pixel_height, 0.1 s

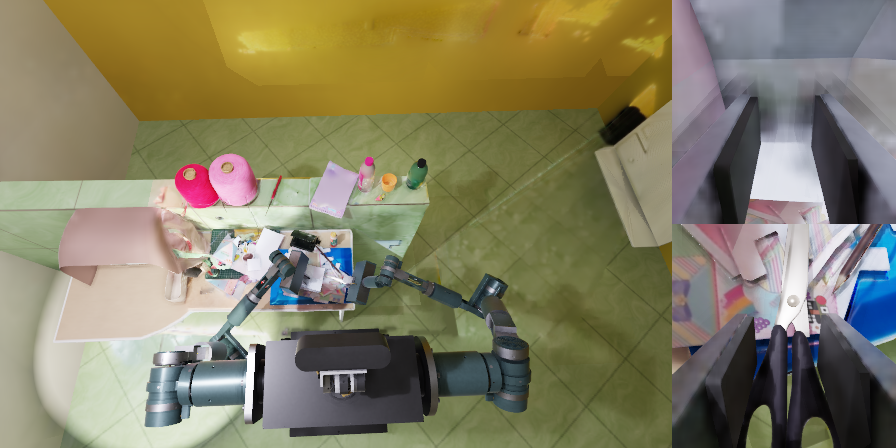R 54 1305 304, -37 91 19, 28 -8 96, 26. L -123 1352 326, 27 96 -6, 27 -1 96, 22. Camera 1379, 0 92 39, 100 0 0

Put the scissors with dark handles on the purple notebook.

R356280129495511502474 L305281026500500500499
